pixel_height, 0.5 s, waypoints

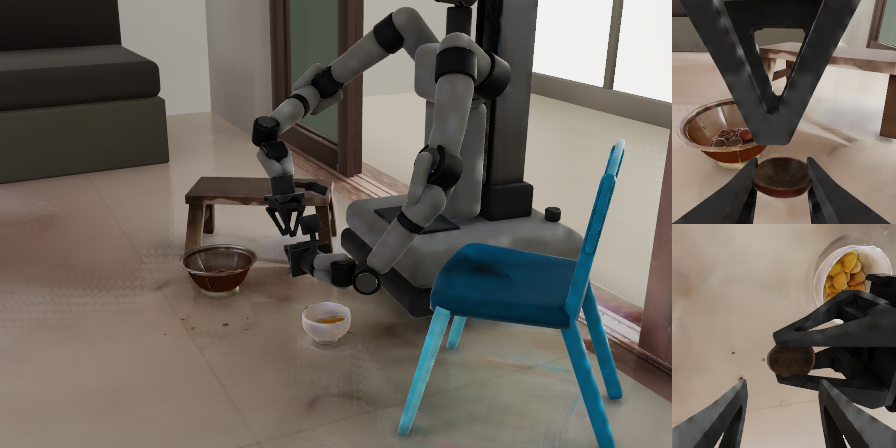R -114 661 1761, 12 97 -22, 47 -25 -85, 44. L -103 699 1750, -50 1 86, 86 -1 50, 30. Camera 885, 0 34 94, 100 0 0

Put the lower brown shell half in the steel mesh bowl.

R292242199500500500501 L293248186500500500496
